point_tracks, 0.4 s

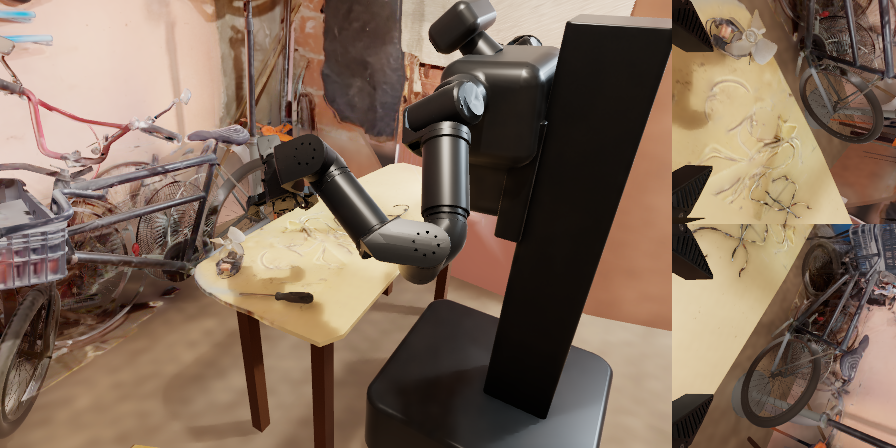R 358 -436 1674, -77 52 37, 7 -51 86, 108. L -132 -30 1150, -12 31 94, 97 -18 19, 108. Camera 765, 0 -86 -50
0: (465.3, 81.1, 1.629)
1: (438.2, 107.6, 1.619)
2: (434.1, 97.4, 1.728)
10: (283.0, 193.8, 1.037)
11: (307.6, 207.4, 1.162)
12: (256.3, 216.6, 1.138)

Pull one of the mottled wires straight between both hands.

0: (440.1, 89.7, 1.610)
1: (418.1, 121.7, 1.602)
2: (412.1, 109.7, 1.711)
10: (277.4, 182.8, 1.041)
11: (314.7, 208.5, 1.138)
12: (263.6, 211.5, 1.153)
